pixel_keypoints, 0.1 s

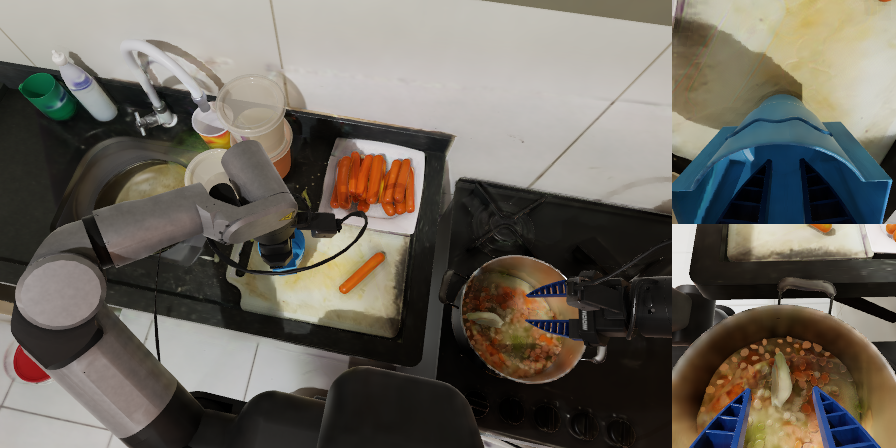R 365 156 751, -63 17 76, 19 -91 36, 43. L -111 52 832, -1 38 92, 16 91 -38, 19. Camera 1026, 0 -36 -93

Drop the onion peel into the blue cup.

R771625500697654499698600501 L424487425435535437435511435
